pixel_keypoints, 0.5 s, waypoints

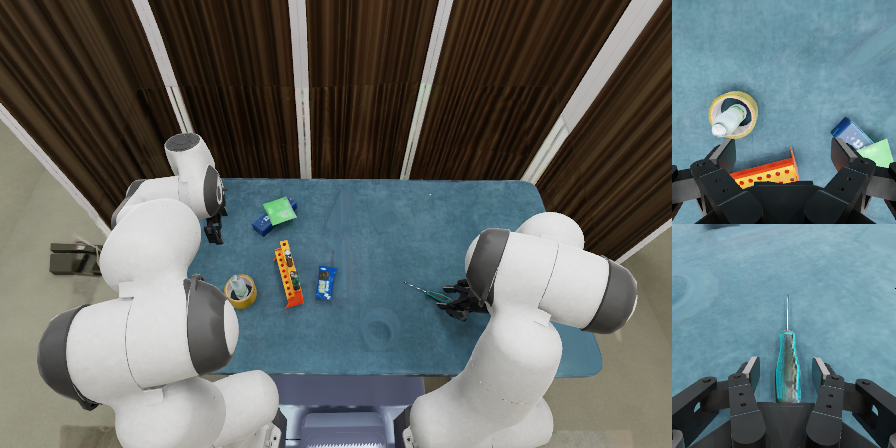R 330 221 1169, -63 10 77, 48 -74 48, 48. L -314 10 1067, 0 55 84, -4 -84 55, 85. Camera 1133, 1 -55 -84

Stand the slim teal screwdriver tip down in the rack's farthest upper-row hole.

R642611511602624509610594512 L375467500389484498384528502
